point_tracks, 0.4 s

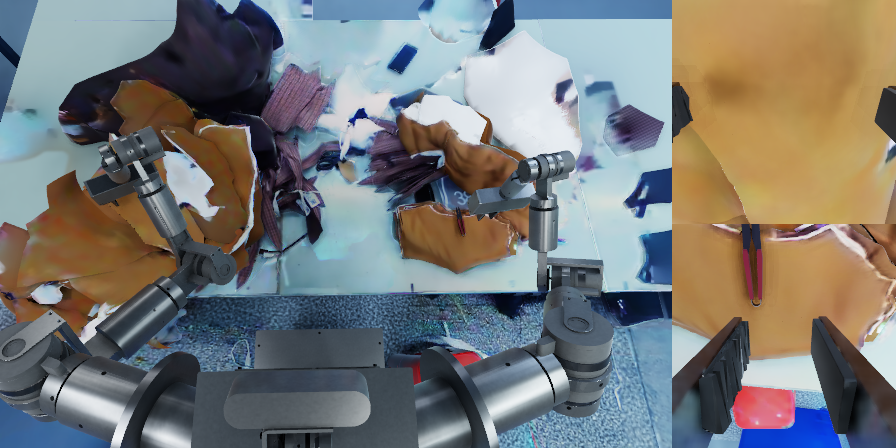R 469 -26 1295, -1 36 93, 99 -13 6, 31. L -577 -83 1176, -28 21 94, 84 -42 34, 96. Camera 1399, 1 -35 -94
0: (500.1, 199.8, 1.182)
1: (477.5, 216.7, 1.293)
2: (493.4, 214.5, 1.296)
10: (125.4, 182.1, 1.064)
11: (154.0, 186.9, 1.196)
12: (113.0, 203.0, 1.156)

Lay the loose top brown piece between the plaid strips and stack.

0: (500.2, 199.9, 1.182)
1: (477.5, 216.7, 1.293)
2: (493.5, 214.5, 1.296)
10: (125.4, 182.3, 1.065)
11: (150.3, 188.6, 1.194)
12: (117.1, 201.5, 1.162)
